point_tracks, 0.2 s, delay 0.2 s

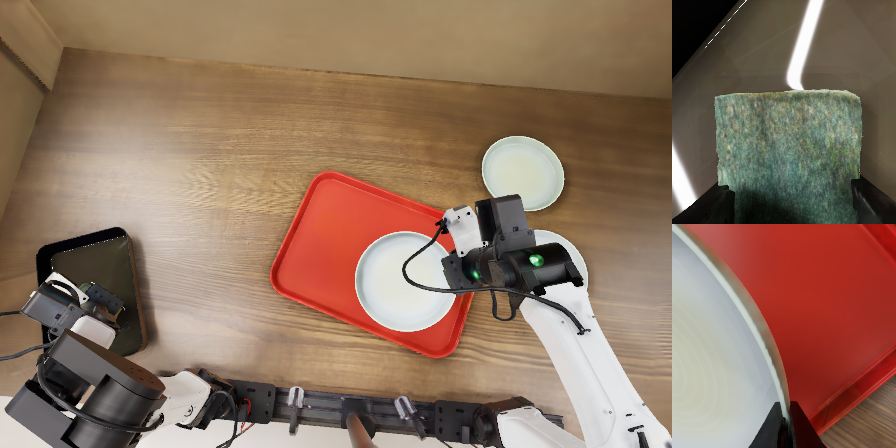R 208 73 786, -19 7 98, 91 -36 20, 3. L -492 165 890, -47 -4 88, 56 -79 26, 45. Camera 924, 1 -31 -95
0: (488.3, 266.3, 0.669)
1: (447.2, 267.2, 0.784)
2: (458.1, 262.3, 0.789)
10: (91.3, 319.5, 0.784)
11: (103.4, 292.6, 0.898)
12: (80.9, 319.4, 0.881)

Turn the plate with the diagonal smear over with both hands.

0: (488.2, 266.3, 0.669)
1: (447.8, 266.9, 0.784)
2: (457.4, 262.6, 0.788)
10: (91.6, 319.3, 0.785)
11: (103.1, 293.5, 0.898)
12: (82.6, 317.9, 0.883)
